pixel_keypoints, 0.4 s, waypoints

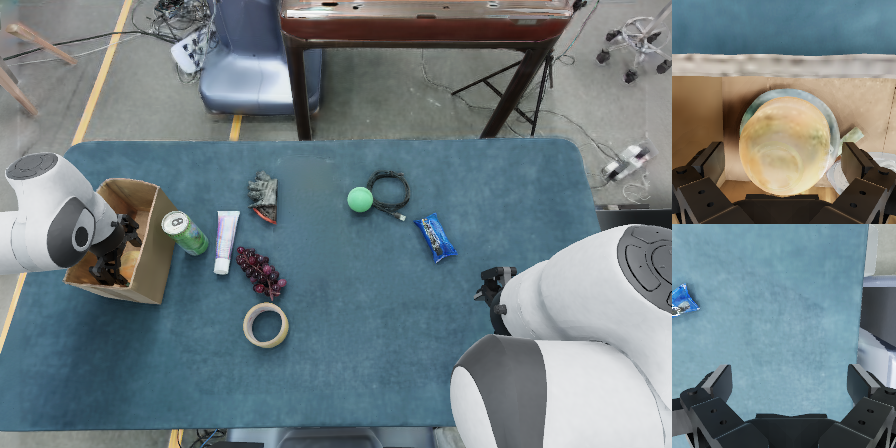R 221 155 546, 0 38 92, 0 92 -38, 85. L -463 87 835, -2 54 84, 8 -84 54, 85. Camera 870, 1 -39 -92

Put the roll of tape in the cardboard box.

L221475270275491311245569295
